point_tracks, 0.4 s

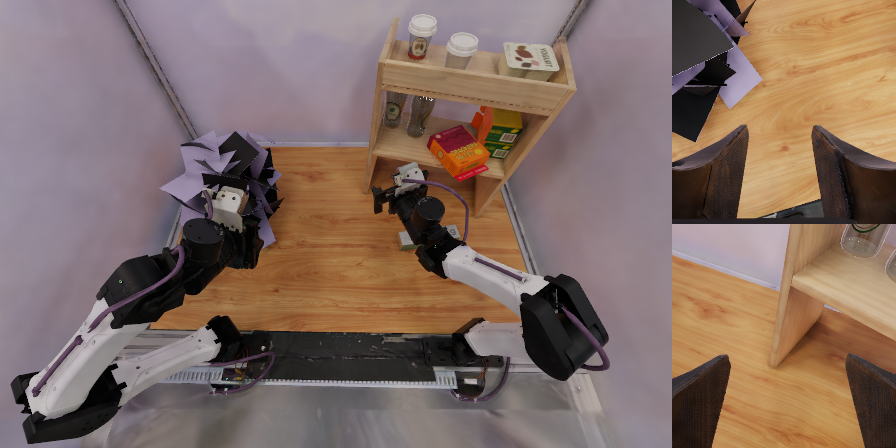R 142 -109 785, -33 -81 48, 93 -36 3, 87. L -187 32 637, 25 -44 86, 96 23 -17, 47. Camera 855, -1 -51 -86
0: (409.5, 219.5, 0.727)
1: (370.7, 190.2, 0.784)
2: (408.0, 176.1, 0.787)
10: (215.7, 271.4, 0.533)
11: (263.5, 242.7, 0.631)
12: (235.3, 235.4, 0.642)

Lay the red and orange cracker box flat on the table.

0: (433.3, 222.7, 0.711)
1: (402.2, 195.6, 0.805)
2: (438.2, 174.5, 0.751)
10: (215.8, 271.4, 0.533)
11: (263.6, 242.8, 0.631)
12: (235.3, 235.4, 0.642)
